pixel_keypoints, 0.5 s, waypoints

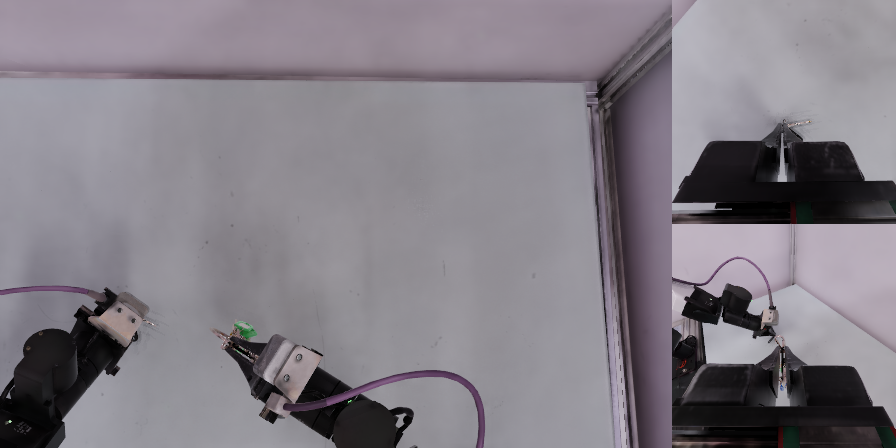R -113 139 742, -85 -49 19, 52 -82 23, 7. L -308 132 963, 34 -57 75, 80 60 10, 1. Camera 1016, 0 -20 -98

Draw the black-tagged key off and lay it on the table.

R489774464389696457401669455 L234716514291632513281622513
